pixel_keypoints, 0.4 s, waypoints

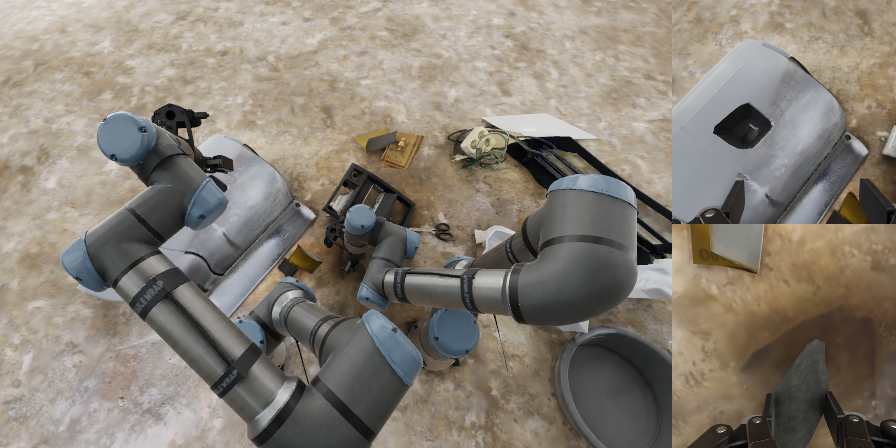R 61 132 1062, 0 47 88, 48 -77 41, 42. L -307 -127 760, -3 -1 100, 100 -7 3, 88. Camera 1047, 0 -47 -88

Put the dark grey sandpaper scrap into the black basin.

R546475434536511445547498437
